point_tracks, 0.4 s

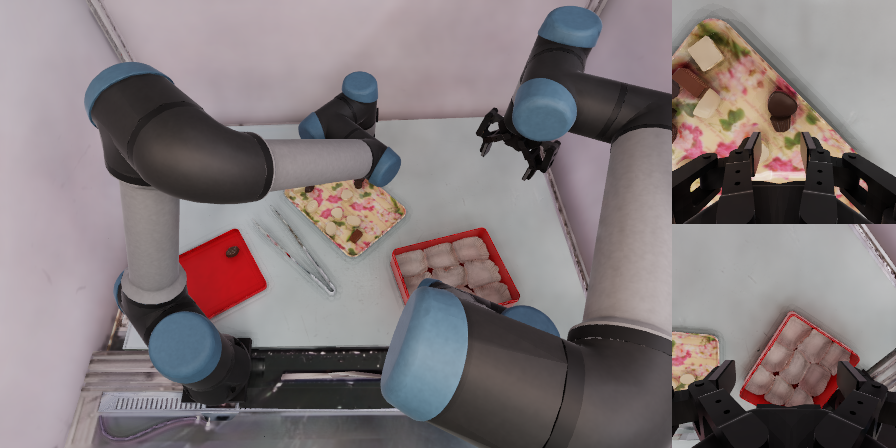R 337 -120 809, 3 53 85, 72 57 -39, 85. L 61 -143 1104, 3 51 86, 100 3 -6, 35. Camera 960, -4 -51 -86
0: (527.5, 118.1, 0.708)
1: (482.7, 150.4, 0.830)
2: (529.4, 177.5, 0.789)
10: (359.3, 140.9, 1.001)
11: (368.7, 171.6, 1.102)
12: (348.6, 171.1, 1.105)

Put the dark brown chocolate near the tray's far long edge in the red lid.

0: (527.5, 118.2, 0.708)
1: (482.6, 150.5, 0.830)
2: (529.4, 177.6, 0.789)
10: (358.5, 151.6, 1.034)
11: (367.7, 180.6, 1.135)
12: (348.3, 179.7, 1.139)
